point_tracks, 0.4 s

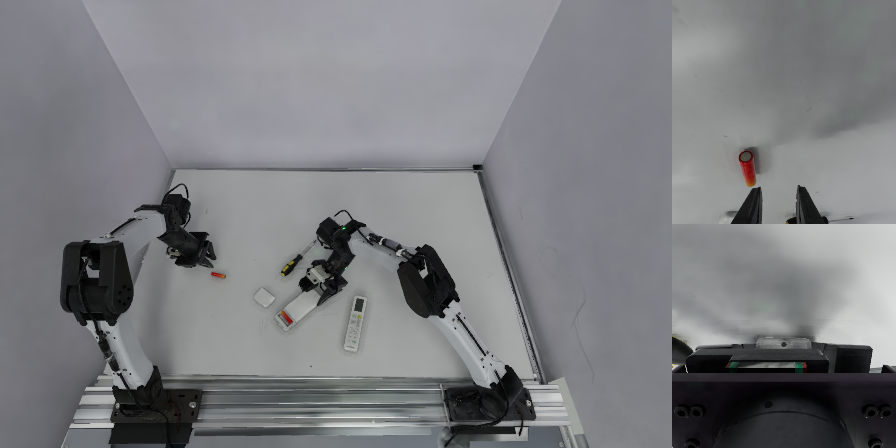R -64 202 1008, -56 78 26, 68 62 -39, 54. L -368 111 1034, 33 52 79, 19 -85 49, 23. Camera 964, 0 -56 -83
0: (337.5, 263.0, 0.977)
1: (305.4, 285.8, 1.023)
2: (322.3, 303.9, 0.994)
10: (182.9, 242.0, 0.939)
11: (212.9, 255.2, 1.044)
12: (207.6, 268.4, 1.024)

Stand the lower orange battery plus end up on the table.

0: (338.1, 263.2, 0.978)
1: (310.7, 290.6, 1.017)
2: (318.1, 298.7, 1.004)
10: (185.9, 246.9, 0.941)
11: (215.3, 261.1, 1.044)
12: (209.5, 274.0, 1.023)
